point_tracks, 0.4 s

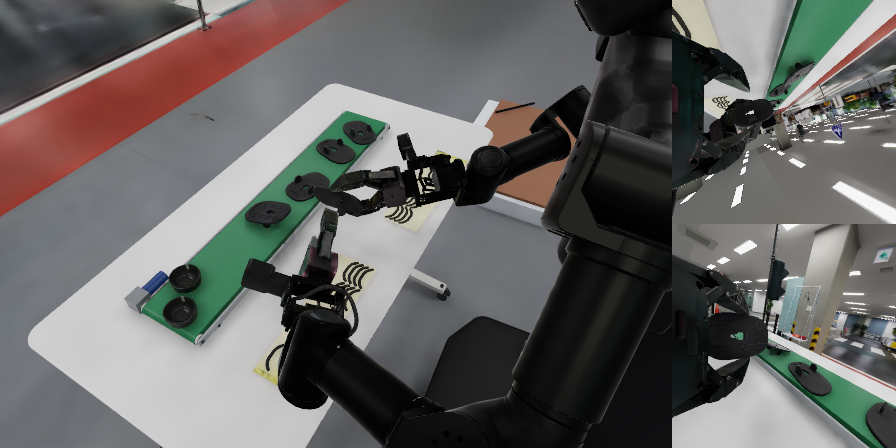R -11 -52 1006, -97 20 13, 21 48 85, 80. L -28 -4 926, 4 -64 76, 34 -71 -62, 75. Camera 799, 0 -70 -72
0: (384.0, 189.4, 0.990)
1: (326.0, 188.7, 0.963)
2: (335.9, 212.0, 1.048)
10: (318.0, 263.7, 0.834)
11: (329.9, 205.2, 0.897)
12: (315.1, 238.3, 0.956)

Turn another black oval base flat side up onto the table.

0: (389.6, 189.8, 0.989)
1: (333.0, 202.5, 0.983)
2: (346.3, 211.7, 1.062)
10: (299.1, 281.0, 0.798)
11: (321.1, 235.2, 0.884)
12: (308.4, 249.8, 0.910)
